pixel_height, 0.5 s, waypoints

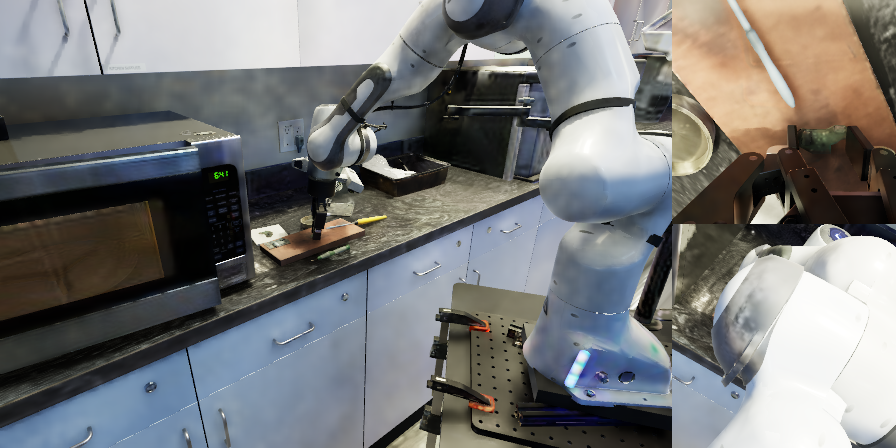R -60 465 975, -13 99 -2, 13 0 -99, 40. Camera 496, 0 41 91, 100 1 0

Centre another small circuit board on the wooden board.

R316233031500500500511
